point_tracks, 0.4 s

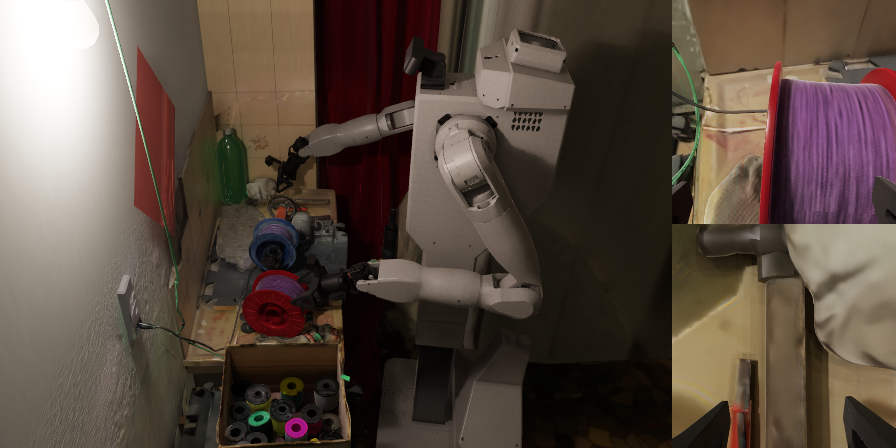R -232 -153 2509, -50 72 48, -1 -56 83, 56. L -112 197 1800, -90 24 36, 17 -59 79, 89. Camera 1379, 0 -83 -56
0: (292.9, 164.1, 2.451)
1: (278.6, 191.5, 2.477)
2: (279.7, 181.9, 2.540)
10: (334.7, 283.1, 1.756)
11: (301.8, 279.0, 1.843)
12: (293.8, 304.2, 1.757)

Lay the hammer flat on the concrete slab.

0: (292.2, 164.0, 2.454)
1: (277.7, 191.2, 2.480)
2: (279.2, 181.5, 2.544)
